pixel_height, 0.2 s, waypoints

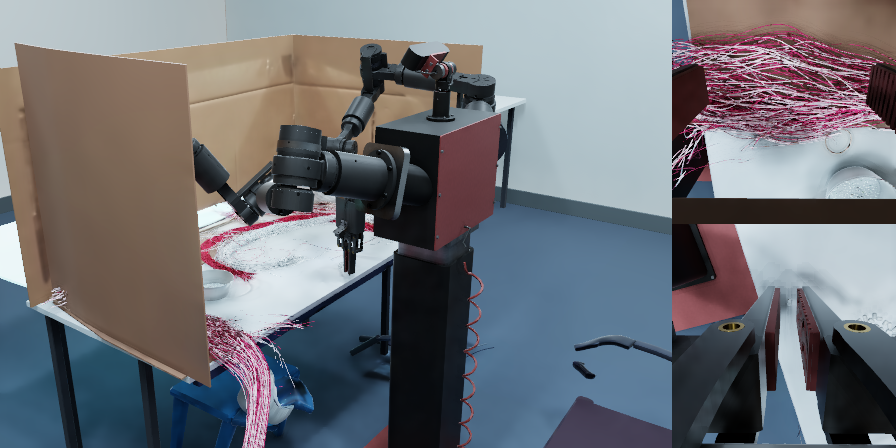R 40 821 1871, -1 100 0, -63 -1 77, 10. L -388 655 1479, -1 100 -3, -82 1 58, 86. Camera 848, 0 34 94, 100 0 0

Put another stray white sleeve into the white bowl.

R350270019500500500501 L171270193
